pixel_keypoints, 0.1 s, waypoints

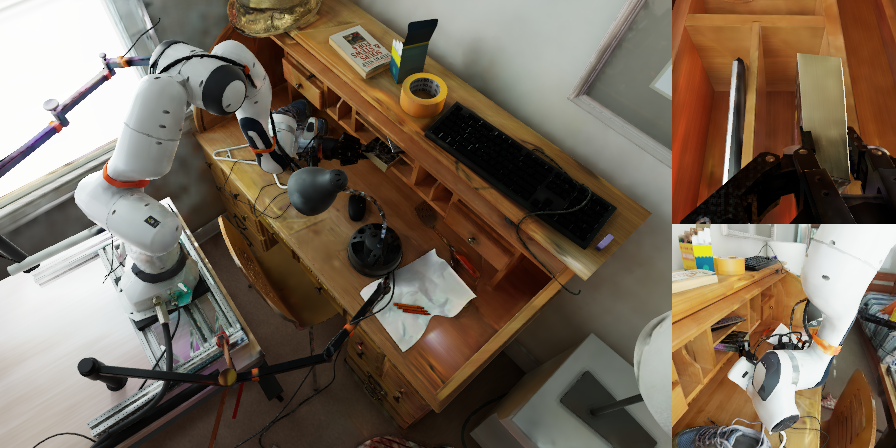R 103 -220 1395, 99 12 -5, -2 51 86, 28. Camera 1446, 0 -50 -86

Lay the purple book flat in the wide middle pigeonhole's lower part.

R495386501533380489531406513
